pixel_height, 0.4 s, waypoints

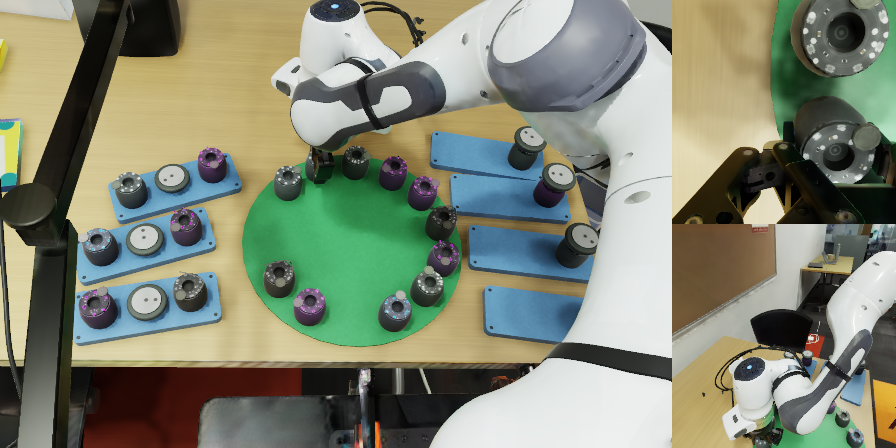R 39 852 663, -1 100 -2, 16 -1 -99, 52. Camera 877, 7 84 54, 100 -9 0

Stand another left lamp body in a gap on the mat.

R318167024502499499461
